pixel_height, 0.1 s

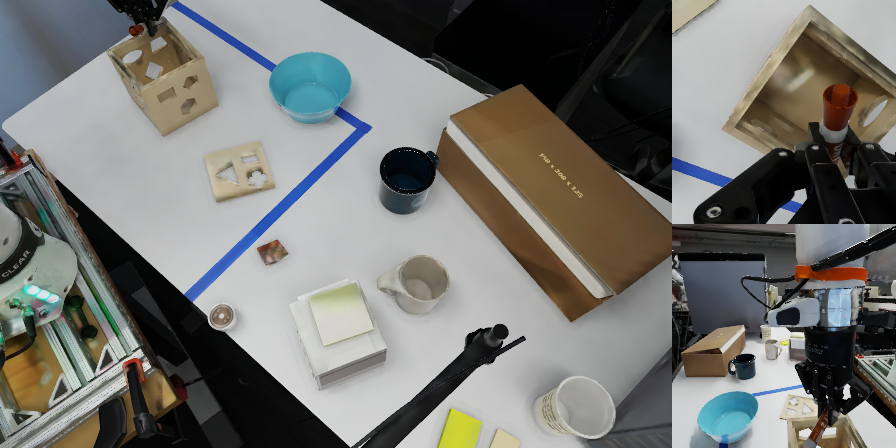R -353 632 736, -5 100 -2, -97 -5 24, 17. Camera 842, 0 89 46, 100 0 0

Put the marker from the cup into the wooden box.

R141024214502489494483
